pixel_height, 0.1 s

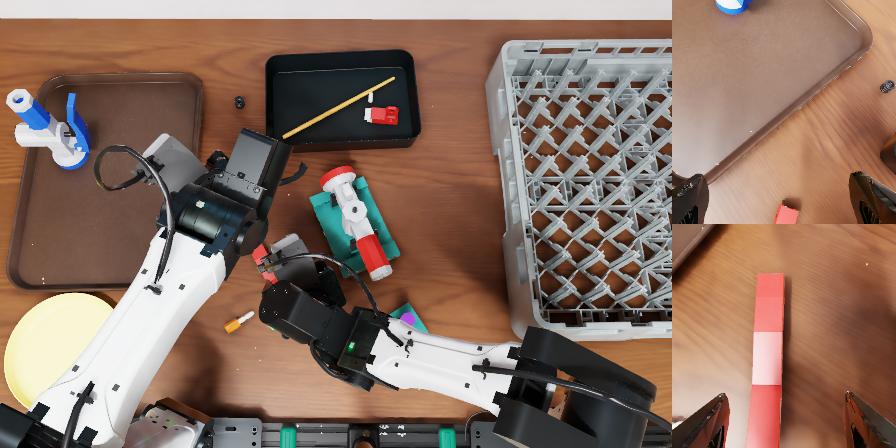R -77 821 208, -41 68 61, 85 5 52, 53. L -191 692 295, -47 71 52, 64 -13 76, 65. Camera 898, 0 94 34, 100 0 0

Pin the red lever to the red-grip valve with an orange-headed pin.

R280277064504506498501 L196189208501500500501
